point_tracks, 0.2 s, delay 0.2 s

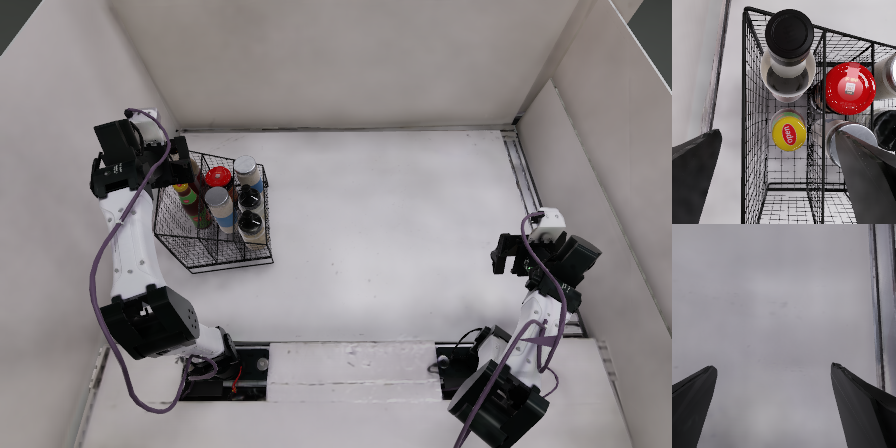R 425 66 886, -2 -44 90, 100 -3 1, 91. L -383 -116 843, -10 -34 94, 99 -13 6, 92. Camera 940, -1 -49 -87
0: (539.2, 280.8, 0.779)
1: (490.3, 252.5, 0.886)
2: (536.7, 251.1, 0.887)
10: (148.1, 185.6, 0.731)
11: (192.7, 170.0, 0.846)
12: (142.8, 176.1, 0.840)

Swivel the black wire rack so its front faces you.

0: (539.3, 280.7, 0.779)
1: (490.3, 252.5, 0.886)
2: (536.6, 251.0, 0.887)
10: (154.1, 182.8, 0.754)
11: (196.6, 168.0, 0.870)
12: (148.1, 174.1, 0.863)
